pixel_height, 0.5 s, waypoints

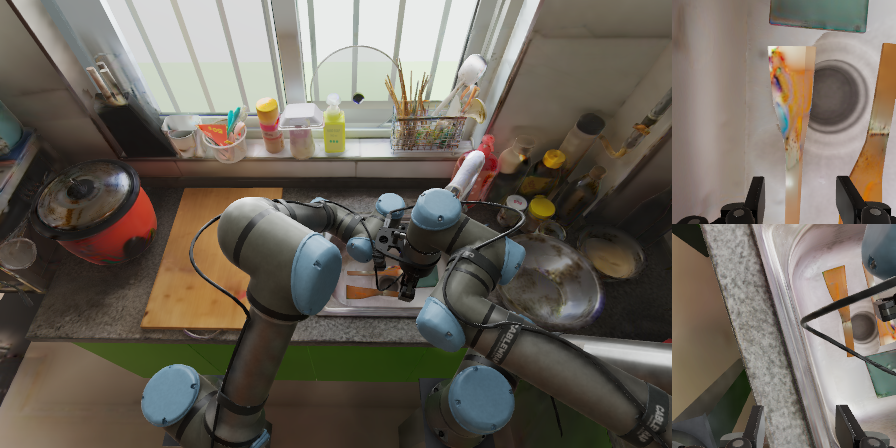R 150 820 375, -5 100 1, 28 0 96, 50. L 114 1098 588, -4 100 -1, 5 -1 -100, 50. Camera 1187, -1 83 56, 100 2 0

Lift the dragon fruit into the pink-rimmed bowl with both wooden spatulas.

R405285367500500500499 L371245196501503471499
